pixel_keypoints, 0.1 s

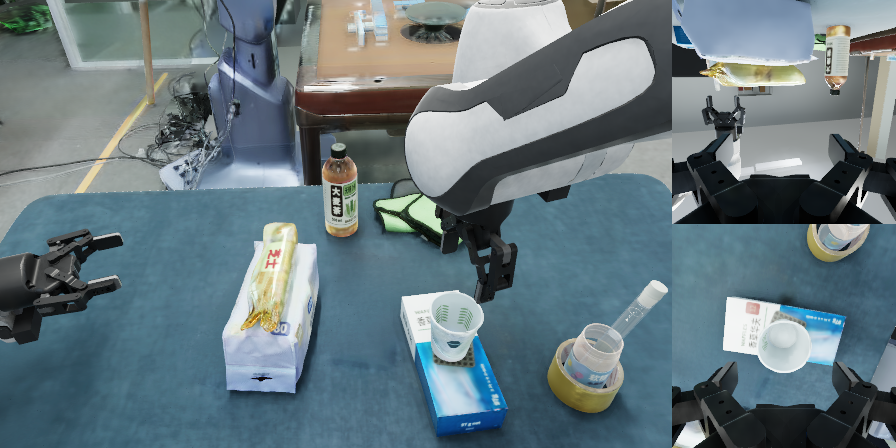R 165 61 630, 4 76 65, 29 61 -74, 85. L -319 52 715, 96 -22 20, -29 -62 73, 84. Camera 676, -3 -76 -65

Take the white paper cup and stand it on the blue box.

R640458504610532501647612506 L194583500283518502281594497
